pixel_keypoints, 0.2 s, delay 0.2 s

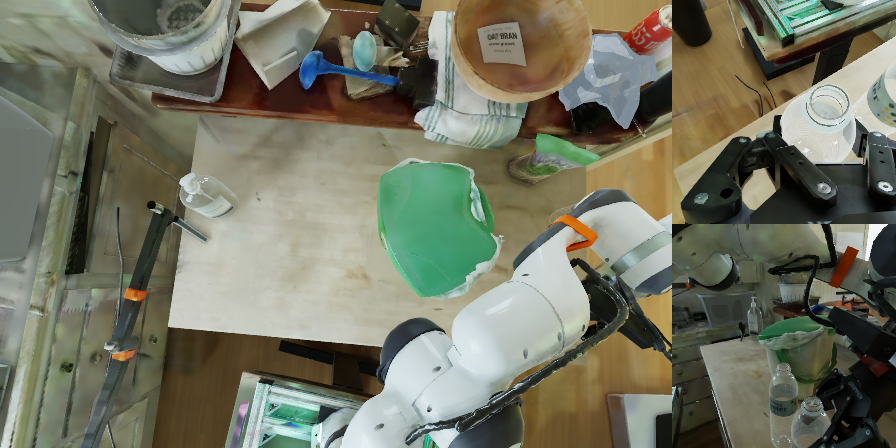R 455 225 838, -41 66 63, -79 -60 12, 60. Camera 995, 0 -14 -99

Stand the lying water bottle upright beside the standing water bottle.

R753609498716662502700645496
